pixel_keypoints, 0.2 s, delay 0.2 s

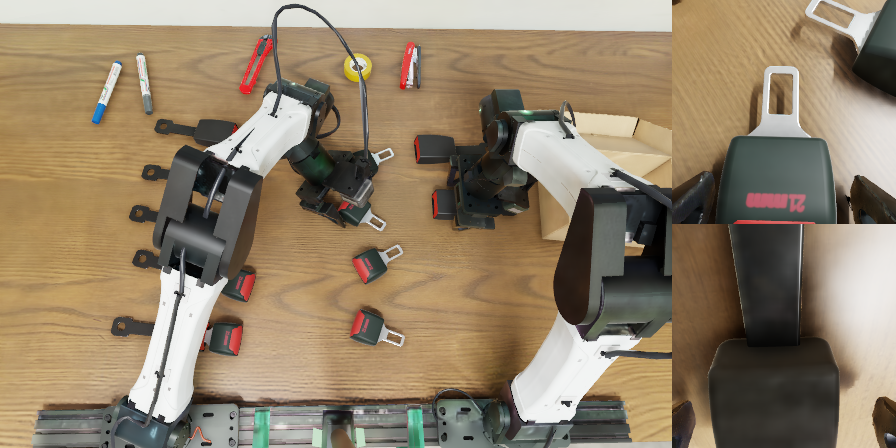R 215 -34 830, -21 35 91, 0 93 -36, 84. L 26 -30 827, 55 61 58, -55 78 -30, 68. Camera 788, 3 -33 -94

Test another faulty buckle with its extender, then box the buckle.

R654427501618430502623515500 L476407502501502502527450501
